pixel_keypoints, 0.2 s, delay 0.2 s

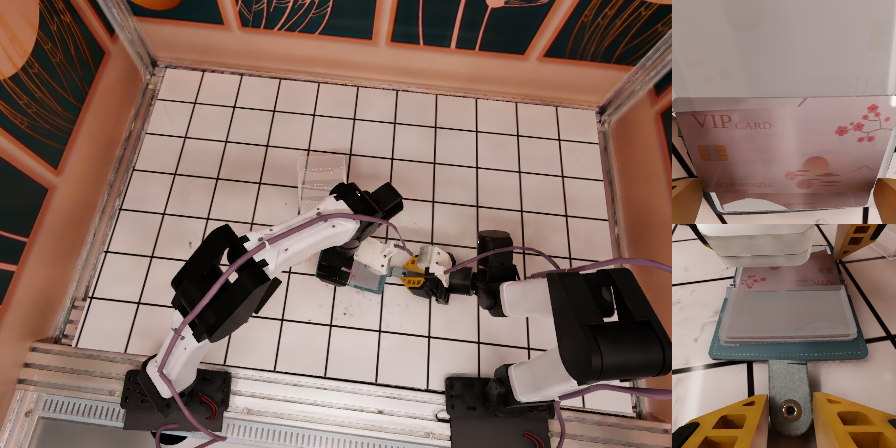R 149 105 873, -88 -5 48, 26 -89 37, 20. L 7 64 880, -11 33 94, -29 89 -35, 84. Camera 868, 1 -36 -93

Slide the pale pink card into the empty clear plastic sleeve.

R629585500569586501572563499 L511519498498579499511515497
